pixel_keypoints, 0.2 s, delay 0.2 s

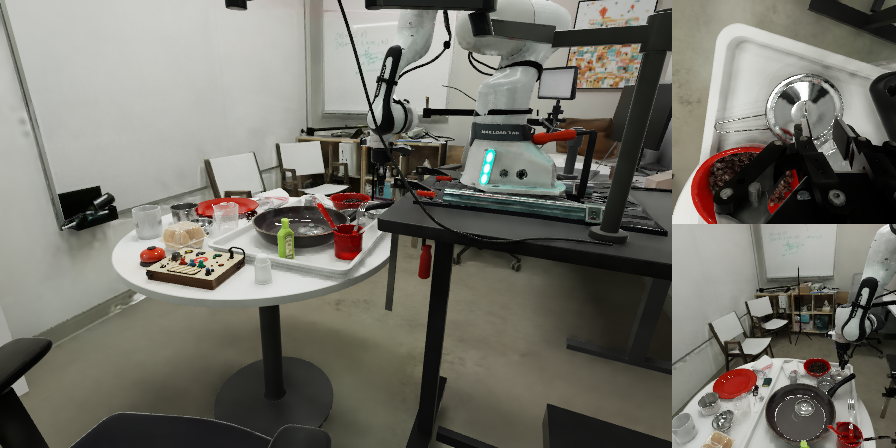R 165 -115 1340, 2 95 31, -12 31 -94, 28. Camera 430, 0 -95 -33

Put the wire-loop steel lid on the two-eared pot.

R544421515542466516543471516
